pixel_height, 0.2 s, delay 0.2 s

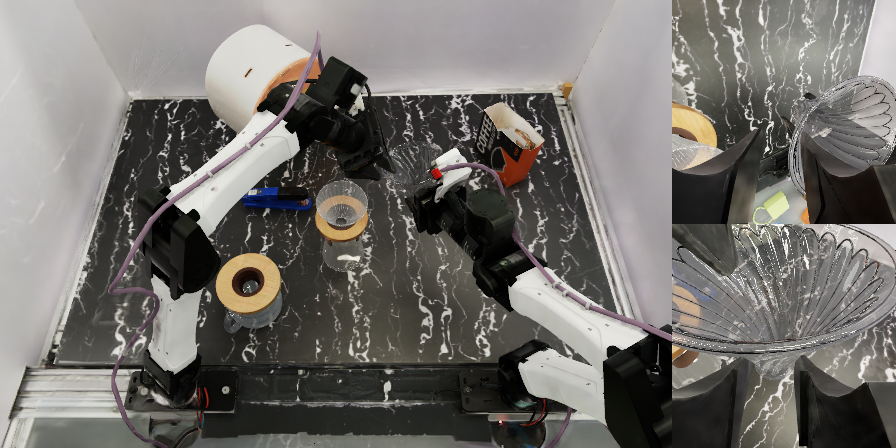R 126 761 523, -49 19 85, 86 -7 51, 35. L 58 713 550, 55 77 31, 81 -59 2, 29. Camera 952, -3 85 52, 100 4 0

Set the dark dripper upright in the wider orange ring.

R419194191500500500465 L383164246504499497499
